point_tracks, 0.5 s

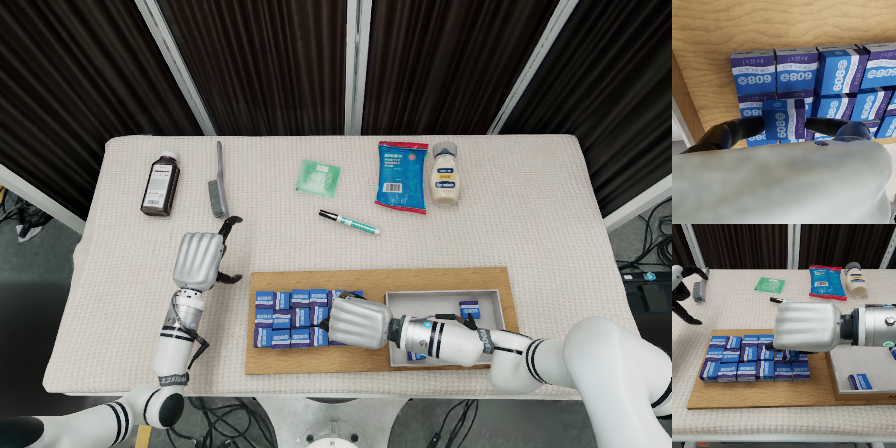R 19 185 806, -16 14 98, -99 -4 -15, 32, tips -3 97 119, -14 127 140, -19 78 87, -34 80 74, -52 78 70. L -198 51 831, 56 -9 82, 5 -99 -14, 105, tips 9 67 142, 20 161 140, 24 79 86, 38 78 74, 53 77 64. Camera 873, 0 -40 -92
0: (358.6, 324.0, 0.689)
1: (358.7, 318.0, 0.810)
2: (332.8, 317.8, 0.802)
3: (-0.003, 0.097, 0.119)
4: (-0.014, 0.127, 0.140)
5: (-0.019, 0.078, 0.087)
6: (-0.034, 0.080, 0.074)
7: (-0.052, 0.078, 0.070)
10: (187.6, 258.3, 0.732)
11: (239.1, 218.6, 0.822)
12: (237.9, 278.8, 0.840)
13: (0.009, 0.067, 0.142)
14: (0.020, 0.161, 0.140)
15: (0.024, 0.079, 0.086)
16: (0.038, 0.078, 0.074)
17: (0.053, 0.077, 0.064)

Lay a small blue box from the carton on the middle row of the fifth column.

0: (358.6, 324.4, 0.704)
1: (361.6, 318.7, 0.827)
2: (329.6, 318.4, 0.816)
10: (187.6, 258.3, 0.732)
11: (239.1, 218.6, 0.822)
12: (237.9, 278.9, 0.840)
